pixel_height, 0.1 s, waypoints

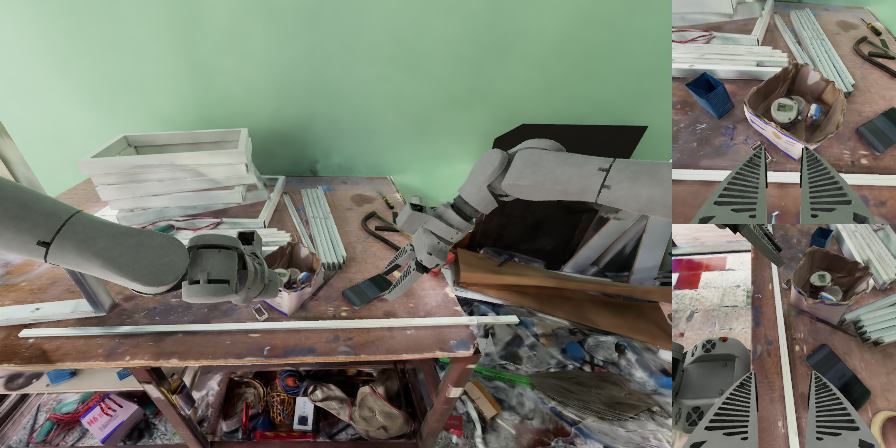R 135 480 481, -50 86 3, 7 0 100, 71. L -165 508 486, -1 78 63, 100 -4 7, 46. Base. Camera 655, 1 54 84, 100 -1 0

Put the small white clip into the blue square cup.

R389283175500500500501 L261293141497495502502
